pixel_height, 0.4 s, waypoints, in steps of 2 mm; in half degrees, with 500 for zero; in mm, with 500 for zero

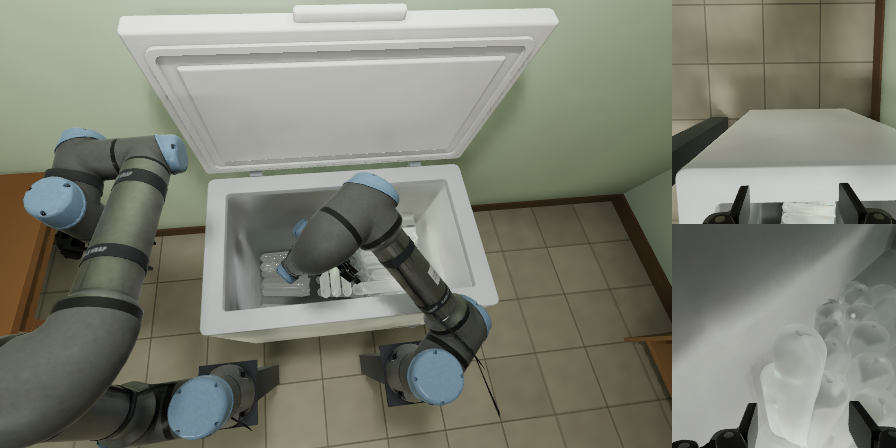R 143 1210 280, 70 57 -43, -8 66 75, 64. L -434 778 228, 0 100 0, -10 0 99, 64. Camera 1688, 5 92 39, 100 -5 0

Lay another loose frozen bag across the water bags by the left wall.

R369287217501500500499 L149256455500500500499
